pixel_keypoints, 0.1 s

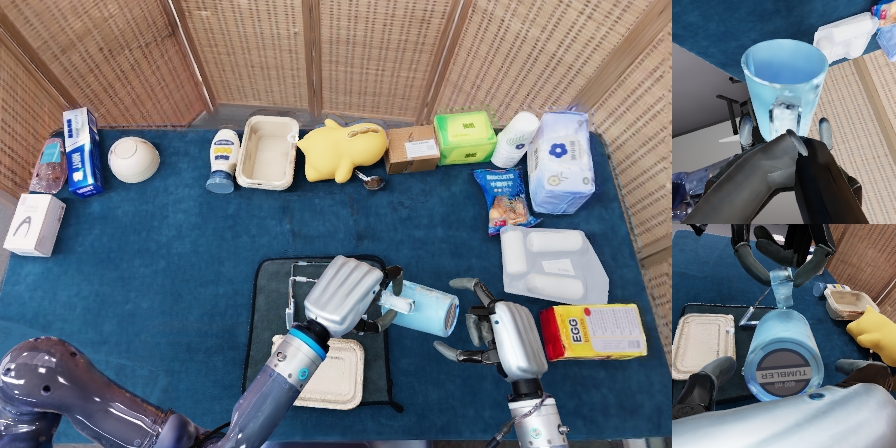R 179 145 631, -80 -16 57, 28 -95 12, 86, tips 1 76 137, -2 149 145, -20 74 102, -28 69 77, -43 71 65. L 90 118 607, 86 28 43, 26 -96 12, 21, tips 1 95 115, 20 120 140, 28 80 100, 37 74 77, 49 74 66. Camera 864, 1 -38 -93

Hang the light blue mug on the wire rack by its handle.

R719686467624702472640595473 L488566468555589479551609485i500500500
